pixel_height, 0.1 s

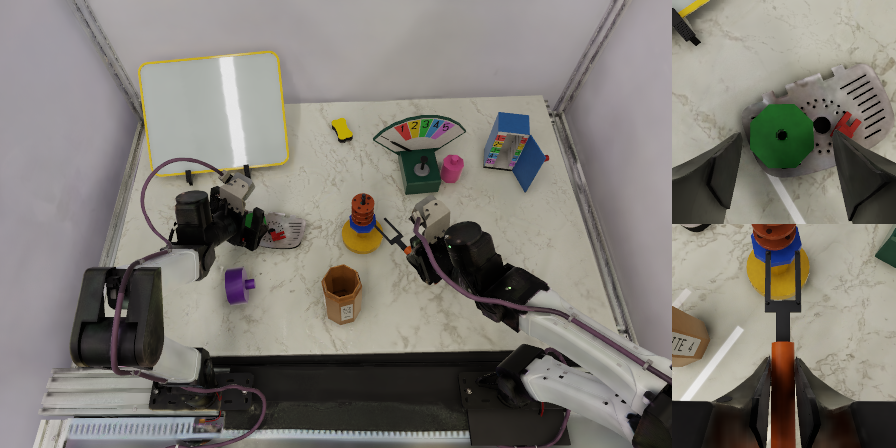R 131 824 399, -51 53 68, 80 -1 60, 18. L -220 897 526, 44 50 75, 86 1 -52, 74. Camera 963, -3 87 50, 100 3 0

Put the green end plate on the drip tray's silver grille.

R412249153504497503482 L247220090501500500501
